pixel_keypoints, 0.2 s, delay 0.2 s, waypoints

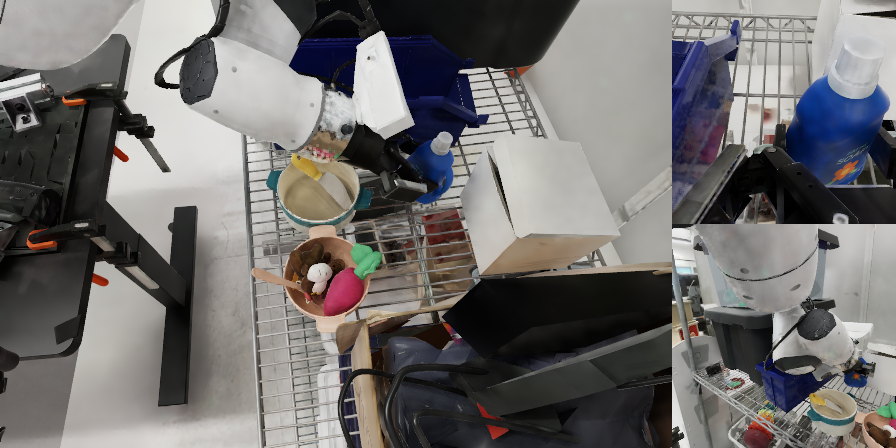R 129 -80 626, 77 20 60, 15 86 -49, 62. Camera 611, 0 -45 -89

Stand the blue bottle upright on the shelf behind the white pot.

R528398538584416516591452549
